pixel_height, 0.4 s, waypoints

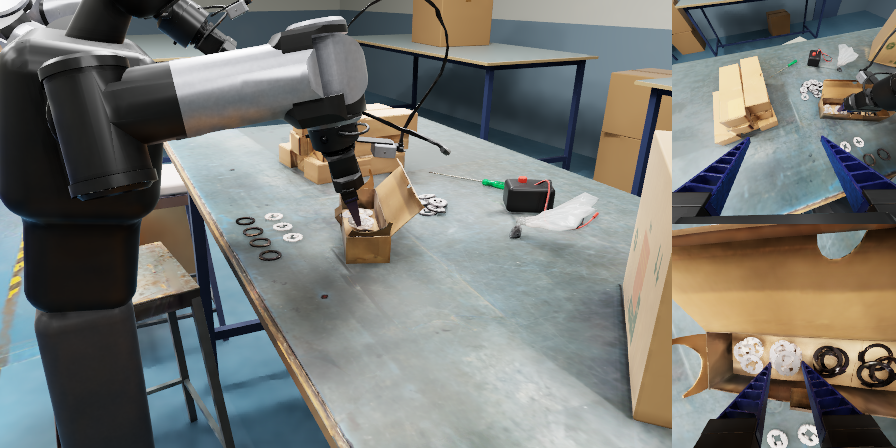R 39 410 1055, 32 93 17, 11 14 -98, 45. L -167 180 1284, 80 59 11, 13 1 -99, 103. Camera 439, 0 38 93, 100 1 0

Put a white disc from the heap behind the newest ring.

R357217026500500500484
